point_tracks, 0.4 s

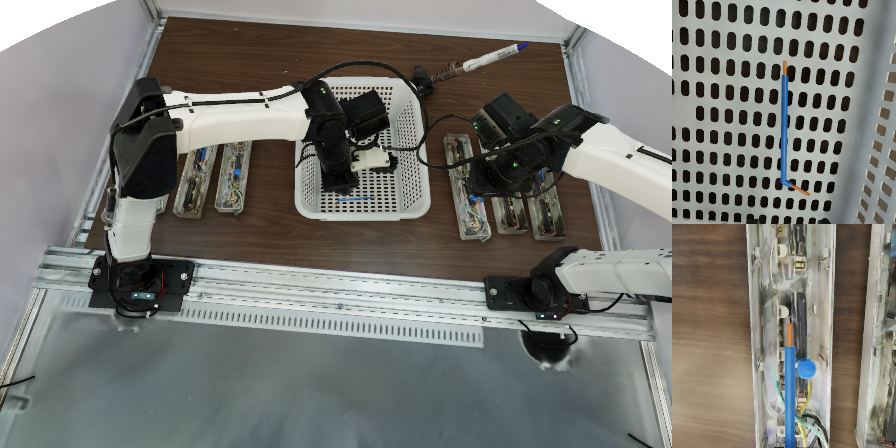R 291 -70 765, -2 20 98, 100 -3 2, 3. L 17 -80 796, 17 38 91, 11 91 -40, 24. Camera 776, 1 -40 -92
0: (511.0, 167.9, 0.647)
1: (477.4, 188.7, 0.764)
2: (488.8, 188.5, 0.765)
10: (334.2, 153.4, 0.687)
11: (345.7, 194.6, 0.787)
12: (343.2, 176.2, 0.805)

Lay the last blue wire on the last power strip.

0: (503.1, 176.3, 0.673)
1: (472.6, 195.5, 0.790)
2: (482.3, 195.3, 0.790)
10: (336.8, 160.4, 0.711)
11: (347.7, 199.5, 0.811)
12: (345.3, 181.5, 0.829)
